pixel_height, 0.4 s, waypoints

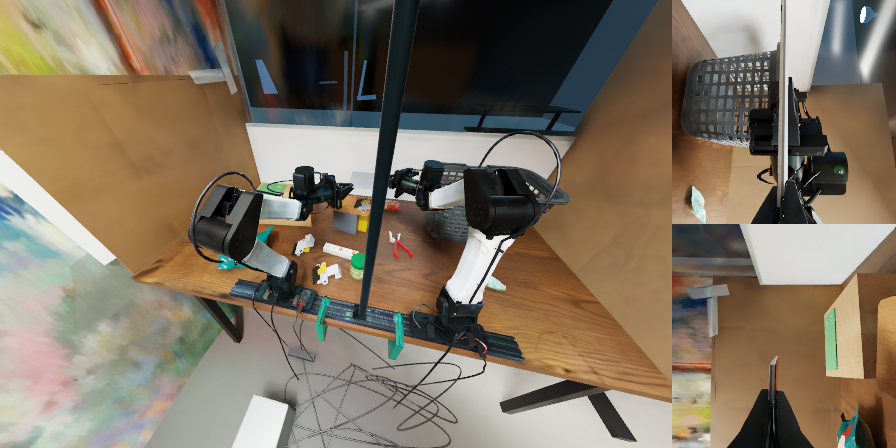R 185 330 704, -74 0 67, 1 100 0, 3. L 57 329 621, 88 0 48, 1 -100 -1, 3. Camera 621, 0 63 78, 100 0 0

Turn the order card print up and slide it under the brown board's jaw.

R382177293500499501533 L351187291498500500497
